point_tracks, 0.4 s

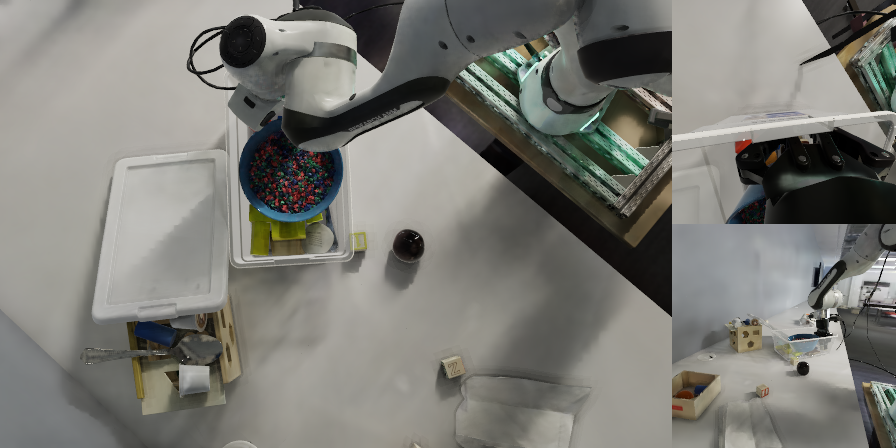R -49 -212 1212, 21 7 98, 98 -7 -20, 30. Camera 1204, 0 -13 -99
0: (289.8, 86.7, 1.095)
1: (294.9, 106.0, 1.217)
2: (322.0, 103.0, 1.207)

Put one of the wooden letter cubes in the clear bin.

0: (289.7, 86.9, 1.095)
1: (290.4, 106.7, 1.219)
2: (326.6, 102.5, 1.206)
